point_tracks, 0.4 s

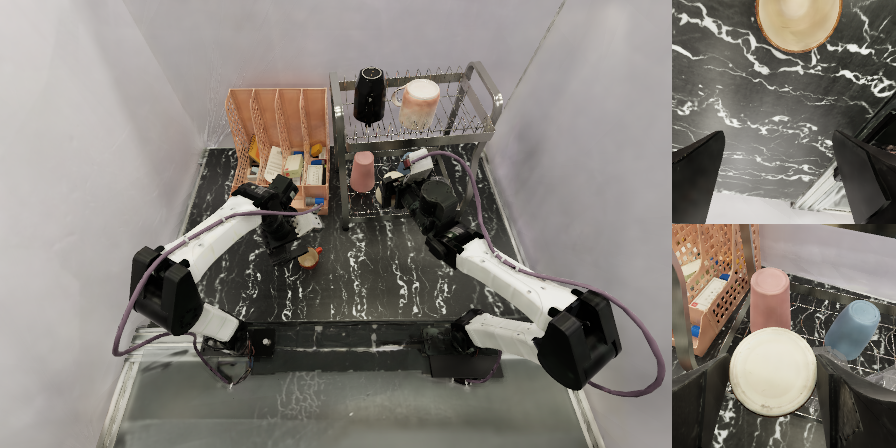R 154 -113 755, -31 -74 60, 94 -32 10, 68. L -161 73 811, 17 46 87, 35 80 -49, 88. Camera 849, -3 -51 -86
0: (416.3, 213.7, 0.683)
1: (379.0, 186.2, 0.750)
2: (409.9, 176.0, 0.759)
10: (262.7, 231.1, 0.706)
11: (284.3, 266.5, 0.784)
12: (274.6, 234.3, 0.837)

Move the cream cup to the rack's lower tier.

0: (402.7, 211.9, 0.725)
1: (373.0, 182.1, 0.782)
2: (388.6, 176.1, 0.789)
10: (262.8, 231.1, 0.706)
11: (284.3, 266.5, 0.784)
12: (274.6, 234.3, 0.837)
